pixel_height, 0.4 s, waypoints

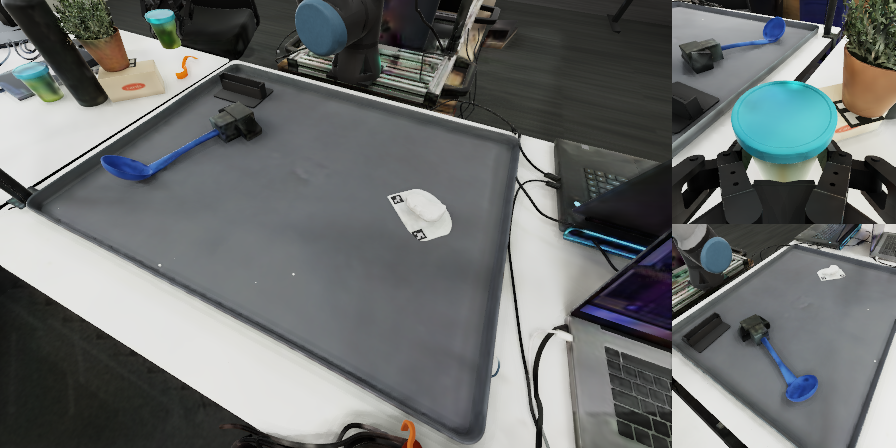R -463 316 888, 6 50 -86, -100 0 -7, 56. Camera 412, 2 81 59, 100 -2 0

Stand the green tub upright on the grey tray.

R208044100499461500460
